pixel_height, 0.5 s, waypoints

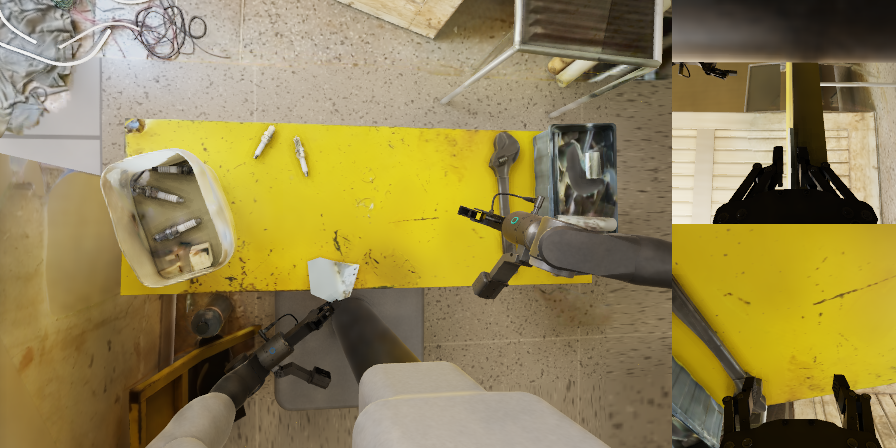R 403 771 2, 4 98 17, -97 0 25, 72. L 119 901 -199, 79 -1 61, 0 100 1, 13. Camera 905, 13 99 -2, 99 -13 0

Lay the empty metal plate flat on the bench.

R480215134500500500501 L336309013492499510487
